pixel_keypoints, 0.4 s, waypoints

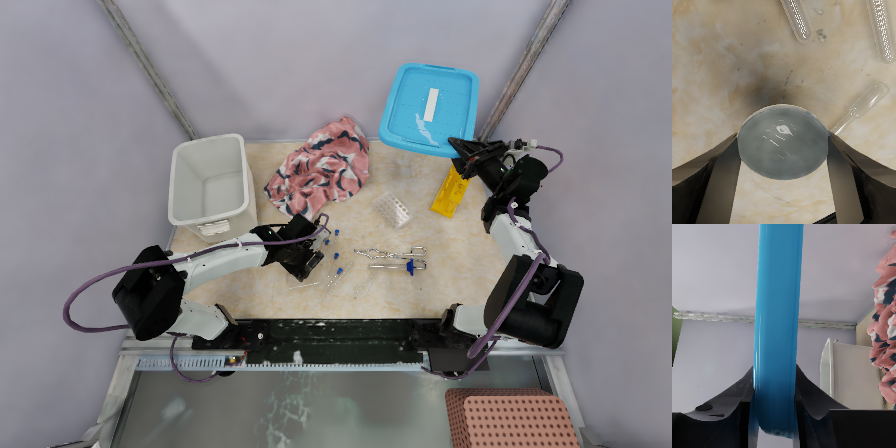R 293 -200 705, -41 -83 39, 1 42 91, 17. L -111 134 862, 25 25 93, 72 60 -35, 59. Camera 859, -3 -48 -87

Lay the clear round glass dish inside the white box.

R645436500618377511615385489 L405517345436521384424512362
